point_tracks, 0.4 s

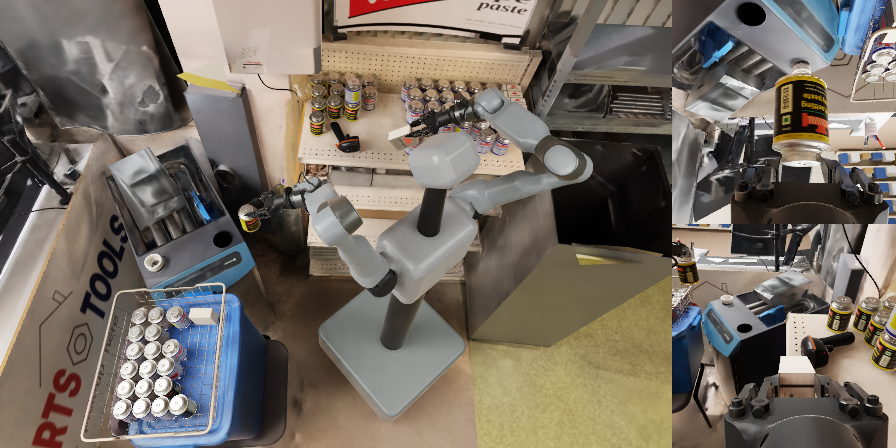R 267 -343 1721, -81 21 55, 8 -89 46, 39. L -306 -50 1618, -88 17 44, -10 84 -53, 45. Camera 1503, 0 -51 -86
0: (438.3, 120.8, 1.656)
1: (408.1, 137.9, 1.708)
2: (408.2, 125.2, 1.735)
10: (276.5, 202.9, 1.565)
11: (246.2, 217.3, 1.600)
12: (249.9, 202.0, 1.635)

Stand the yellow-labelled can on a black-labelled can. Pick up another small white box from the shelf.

0: (438.3, 120.7, 1.656)
1: (408.1, 133.6, 1.717)
2: (408.1, 129.3, 1.726)
10: (285.5, 189.9, 1.578)
11: (257.0, 196.0, 1.632)
12: (258.7, 191.5, 1.642)
